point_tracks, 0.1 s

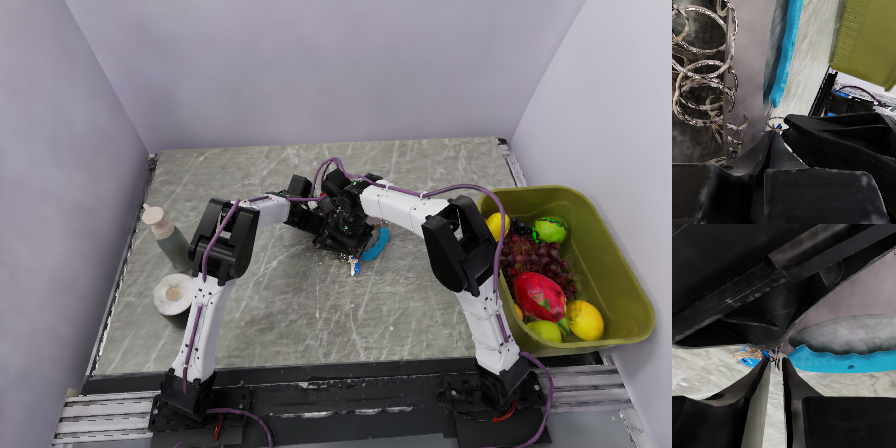R 51 72 974, -14 48 87, 62 -64 45, 10. L 30 65 992, 90 36 25, 40 -47 -78, 2. Camera 881, -2 -57 -82
0: (365.2, 230.4, 0.870)
1: (352.1, 255.9, 0.967)
2: (359.0, 248.0, 0.981)
10: (305.5, 232.6, 0.962)
11: (349.3, 246.9, 0.983)
12: (345.8, 250.4, 1.000)

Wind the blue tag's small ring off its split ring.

0: (365.3, 230.3, 0.870)
1: (352.2, 255.9, 0.967)
2: (359.1, 248.0, 0.981)
10: (305.5, 232.6, 0.962)
11: (349.3, 247.1, 0.983)
12: (346.0, 250.4, 0.998)
